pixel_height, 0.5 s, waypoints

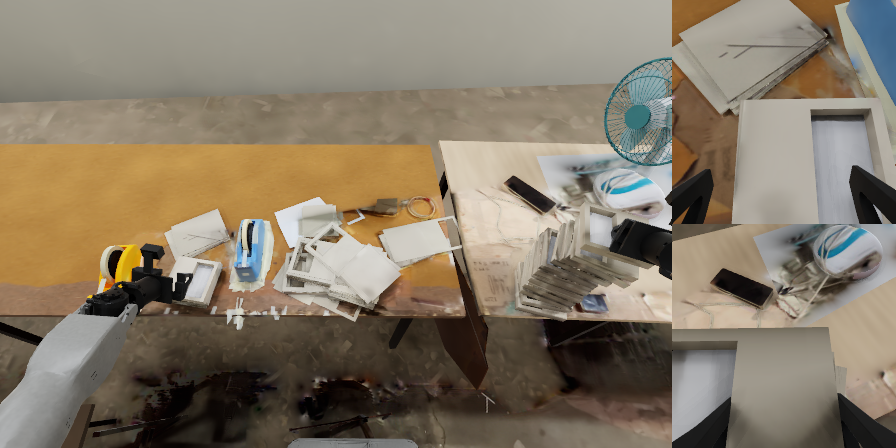R 603 573 356, 31 66 69, 92 -2 -40, 60. L -425 797 375, 14 70 70, 98 -1 -19, 84. Base. Head 0 56. Camera 887, 0 83 56, 100 0 0

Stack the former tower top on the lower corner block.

R578227308499478502460 L193271120499512500502 B500500500
